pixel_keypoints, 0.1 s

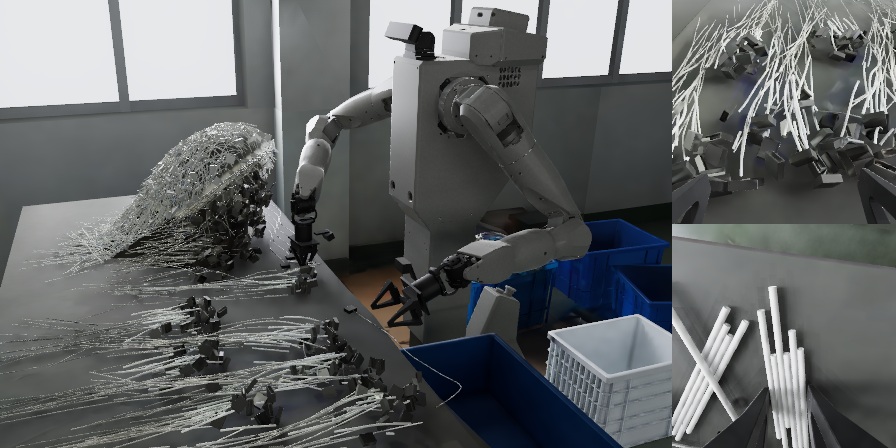R -104 134 2138, 1 94 34, 46 30 -84, 24. L 112 211 1537, -86 47 -18, -35 -30 88, 89. Camera 872, 0 -94 -34

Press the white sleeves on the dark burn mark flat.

R468509500467557498470563502 L590597500
